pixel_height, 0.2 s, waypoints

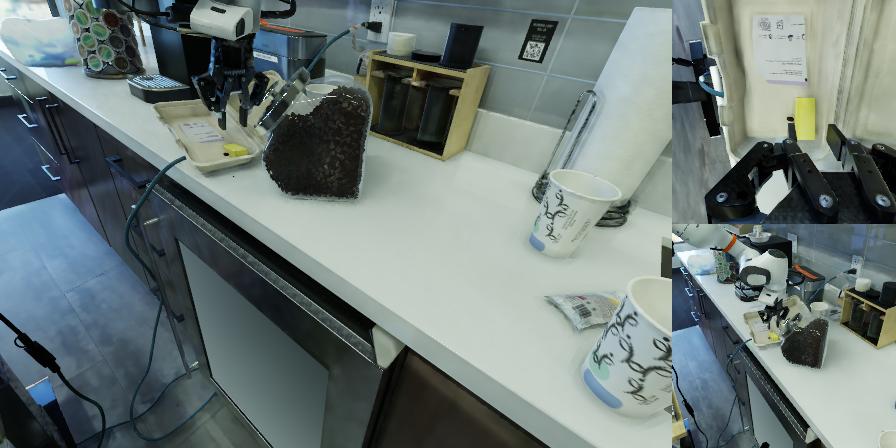R -187 221 650, -13 98 13, 77 1 63, 40. Camera 303, 5 57 82, 100 -8 0

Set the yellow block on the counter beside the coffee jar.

R239128071497500498499
